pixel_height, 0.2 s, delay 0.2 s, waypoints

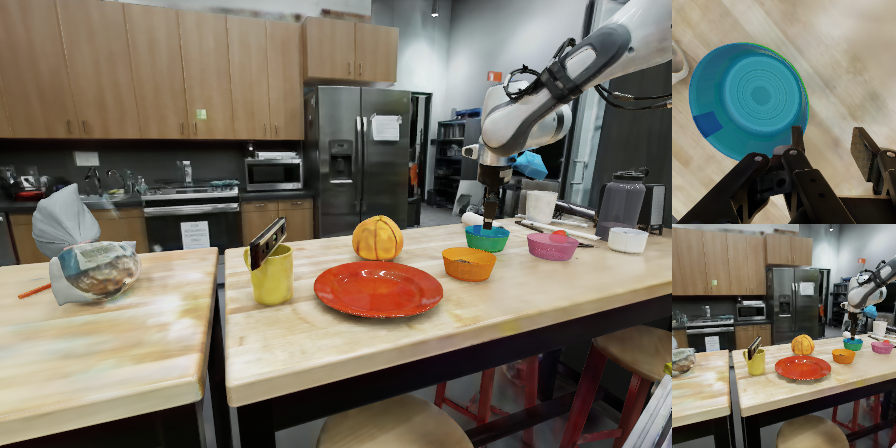R 404 202 818, 9 97 23, -41 24 -88, 40. Camera 299, 0 24 97, 100 1 0

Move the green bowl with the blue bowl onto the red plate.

R488220101501498498501
